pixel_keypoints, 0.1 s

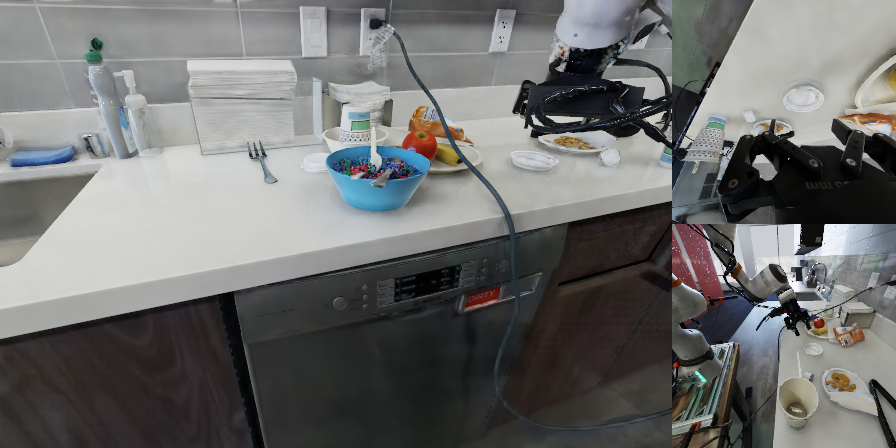R 421 -188 626, 34 37 87, -88 -20 43, 88. Camera 248, 0 -87 -50

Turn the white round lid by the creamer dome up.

R722295524741366518678356521
